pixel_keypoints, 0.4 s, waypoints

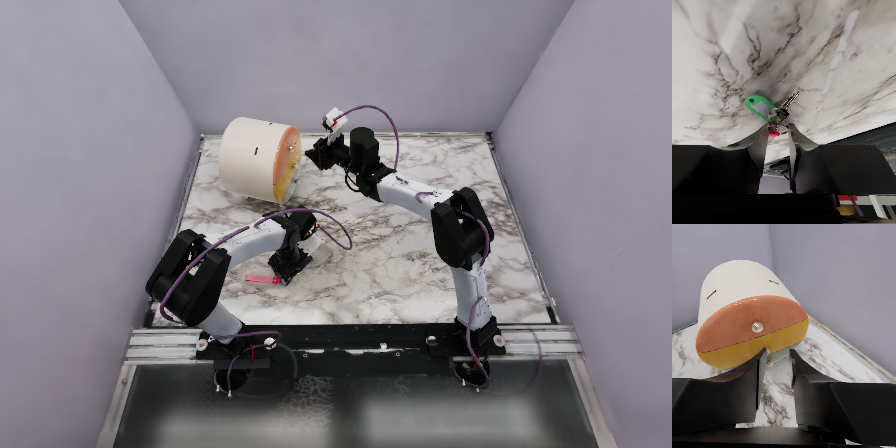R -67 -218 853, -79 -51 35, 62 -68 39, 34. L -151 154 871, 1 51 86, 71 60 -36, 30. Camera 852, 0 -49 -87

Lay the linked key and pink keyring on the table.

R510415504470398503484380507 L439558497449588500441577493
